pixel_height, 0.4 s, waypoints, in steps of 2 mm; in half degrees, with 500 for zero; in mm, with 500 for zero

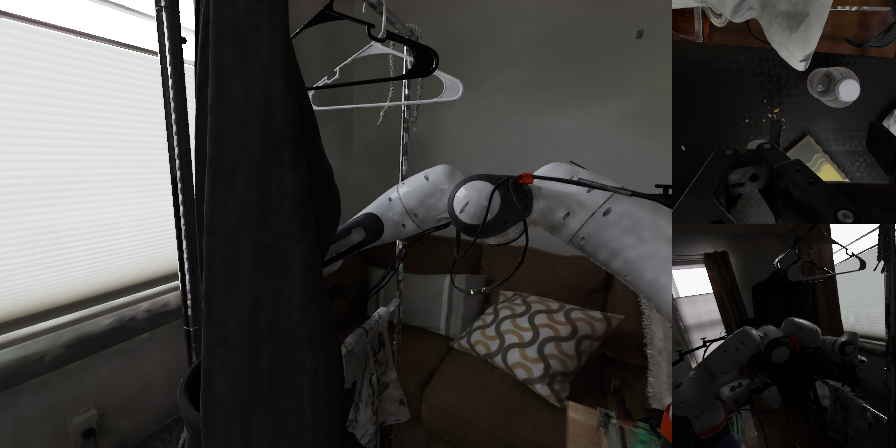R -72 505 784, 15 98 -10, -55 0 -83, 63. Camera 838, 0 19 98, 100 0 0

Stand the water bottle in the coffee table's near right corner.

R302410111500475500501
